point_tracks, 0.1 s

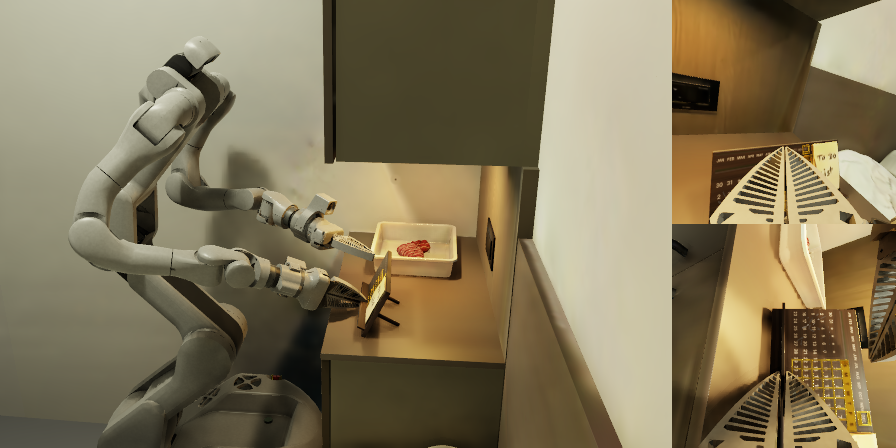R 63 194 1780, 88 28 39, 42 -84 -34, 5. L 85 80 1773, 78 38 -49, -56 7 -83, 0. Camera 822, 0 -94 -34
0: (318.8, 289.0, 1.732)
1: (358.5, 304.2, 1.784)
2: (362.7, 296.5, 1.776)
10: (332.4, 237.2, 1.833)
11: (367.4, 255.9, 1.765)
12: (371.5, 255.1, 1.782)

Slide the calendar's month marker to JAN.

0: (318.8, 289.1, 1.732)
1: (358.9, 303.6, 1.783)
2: (362.3, 297.2, 1.776)
10: (335.0, 242.1, 1.788)
11: (369.3, 264.1, 1.720)
12: (373.6, 263.3, 1.736)
